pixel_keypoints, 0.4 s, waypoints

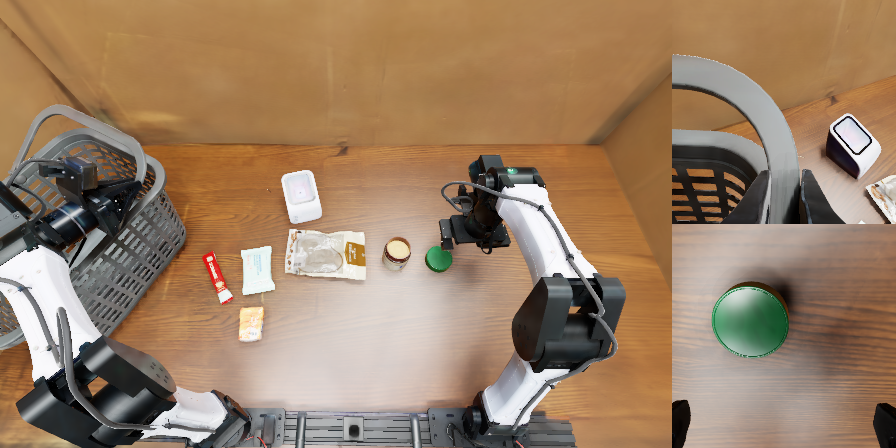R 295 48 808, 0 48 88, 100 -2 1, 92. L -378 -71 643, 48 -61 63, 87 41 -27, 14. Camera 858, -1 -47 -88

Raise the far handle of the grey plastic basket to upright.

R645493500604532500649530500 L225501464295442468283432464
